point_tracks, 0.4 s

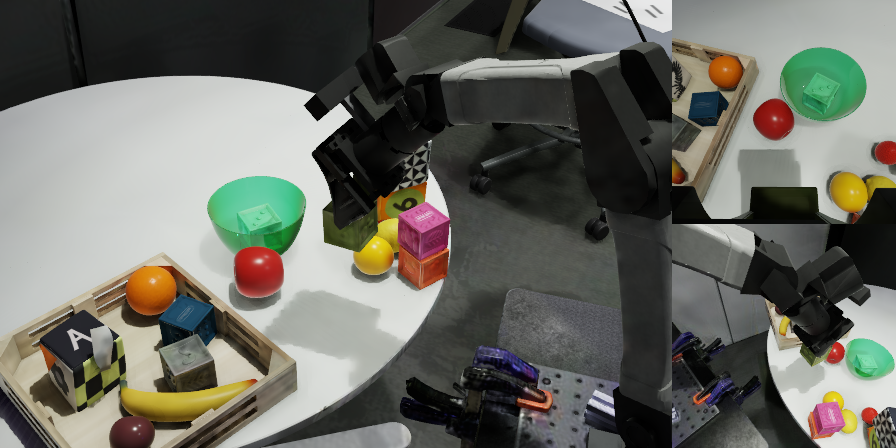R 20 -14 1056, -58 42 70, 49 -50 71, 44. Camera 822, 0 -79 -62
0: (410.7, 170.5, 0.972)
1: (339.3, 225.6, 1.033)
2: (362.7, 201.2, 1.078)

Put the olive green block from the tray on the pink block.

0: (440.8, 148.0, 0.978)
1: (370.2, 187.1, 1.058)
2: (393.1, 170.7, 1.088)
